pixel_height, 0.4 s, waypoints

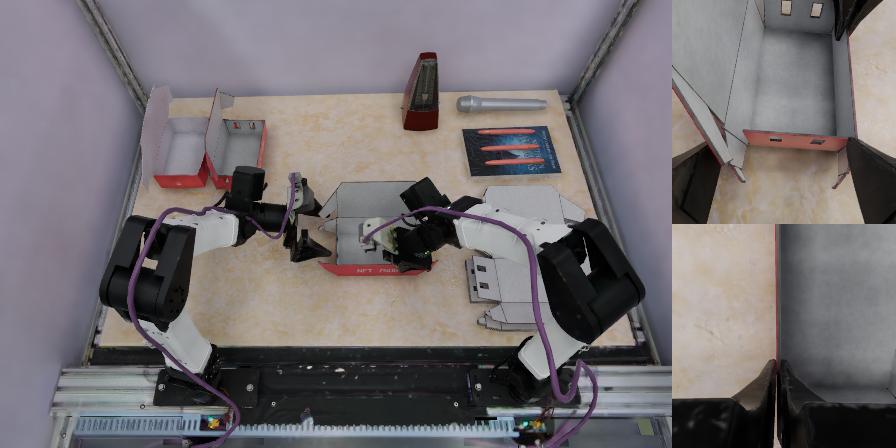R 104 921 406, -53 85 0, 0 1 100, 2. L -55 875 469, 95 30 4, 6 -4 -100, 90. Camera 969, -3 87 49, 100 4 0

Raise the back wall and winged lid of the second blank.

R400267048500500500498 L324239100503506497500
